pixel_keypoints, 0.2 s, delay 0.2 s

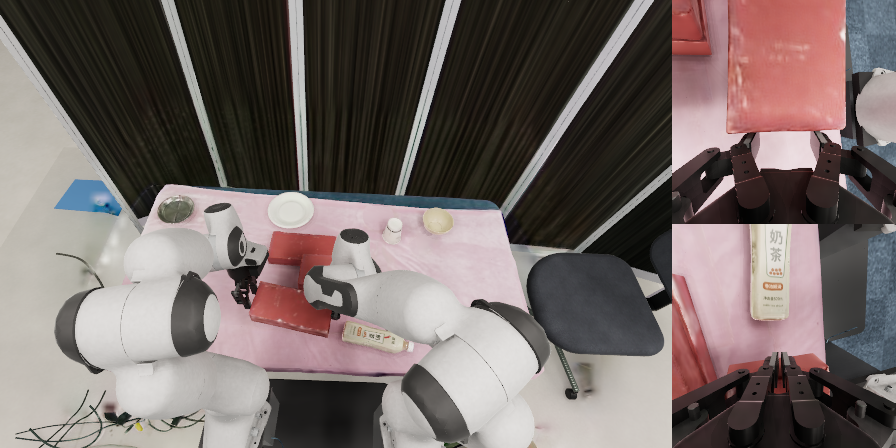R -1 268 1110, -14 74 66, -17 64 -75, 5. L -260 225 1141, 14 82 56, -16 58 -80, 53. Camera 1204, 3 -57 -82

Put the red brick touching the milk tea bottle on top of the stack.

R522576491513612488514618493 L421555474428615472434586481
